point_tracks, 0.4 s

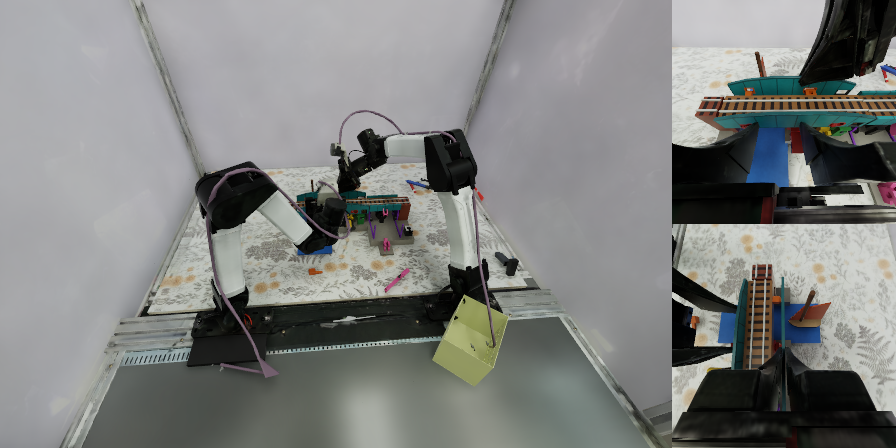R 1 -117 980, -86 42 28, -8 -67 74, 5. L -34 -41 928, -7 -55 83, 100 -5 5, 68. Camera 707, 0 -73 -69
0: (367.3, 173.8, 0.946)
1: (336.6, 192.2, 0.970)
2: (336.0, 188.1, 0.989)
10: (327.2, 232.4, 0.828)
11: (339.0, 210.7, 0.930)
12: (312.2, 212.0, 0.925)

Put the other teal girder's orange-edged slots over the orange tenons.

0: (367.1, 173.4, 0.947)
1: (336.4, 191.3, 0.974)
2: (335.9, 188.0, 0.988)
10: (327.2, 232.4, 0.828)
11: (339.1, 210.7, 0.930)
12: (312.0, 212.1, 0.925)
